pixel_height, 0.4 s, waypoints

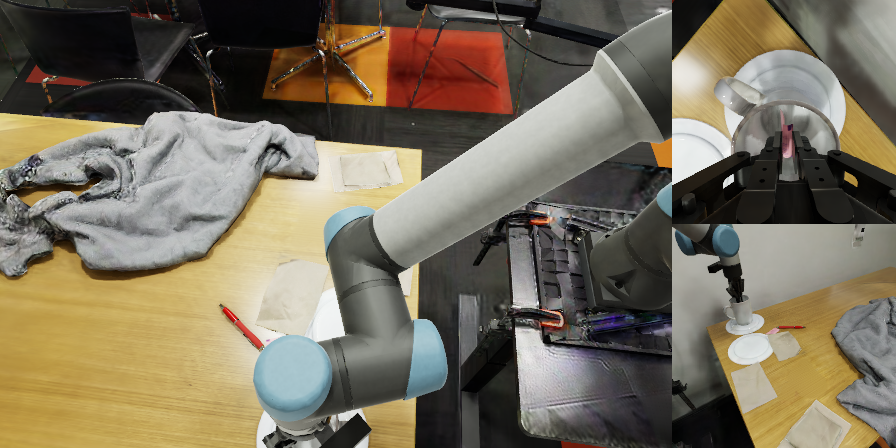R -41 751 118, 1 100 0, -77 1 -64, 9. Camera 878, 0 85 53, 100 0 0

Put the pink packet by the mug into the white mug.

R308423138500500500516
